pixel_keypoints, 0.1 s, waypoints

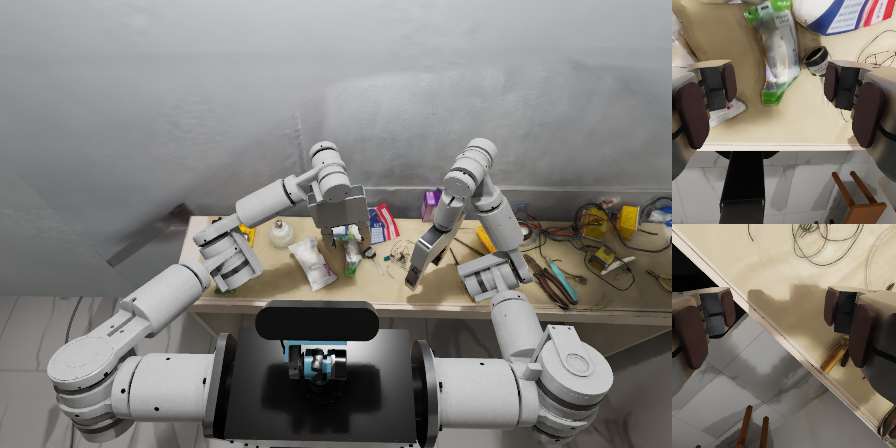R 264 148 1216, 2 51 86, 73 -60 34, 101. L 44 65 1293, 15 51 85, 99 -14 -10, 98. Camera 1245, -2 -51 -86

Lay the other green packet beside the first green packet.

R593546500572592500598554500 L509501501531525501497532500
